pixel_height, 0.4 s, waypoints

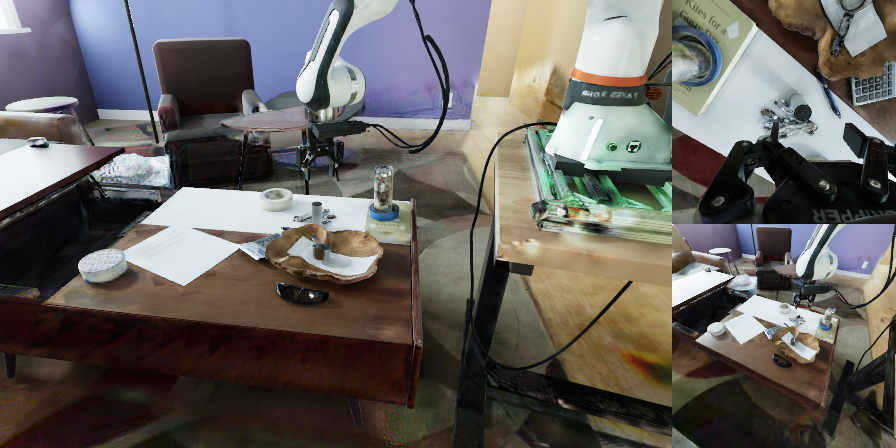R -47 447 1094, -3 100 -2, -87 -4 -48, 76. Camera 621, 0 48 87, 100 0 0

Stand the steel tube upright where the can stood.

R315191124502501495499
